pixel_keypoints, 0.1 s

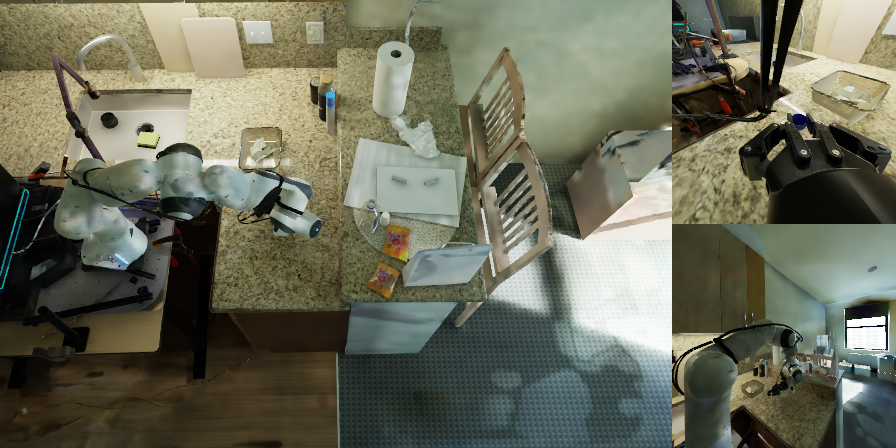R -309 -106 1807, -71 -37 60, 65 -68 34, 30. Camera 1641, 1 -45 -89

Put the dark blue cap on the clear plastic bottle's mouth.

R438474496417460498420455493
